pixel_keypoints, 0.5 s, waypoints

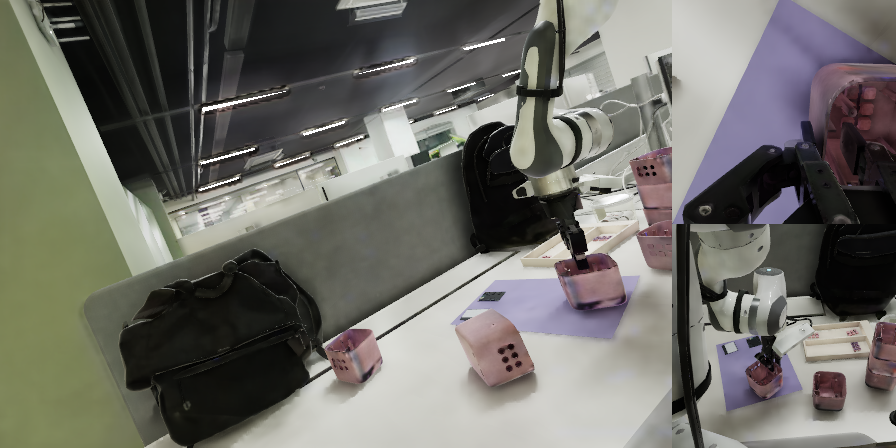R 543 84 736, 34 94 3, -40 18 -90, 22. Camera 399, -36 -93 -7

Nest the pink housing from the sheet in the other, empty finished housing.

R723482507739554493742558520
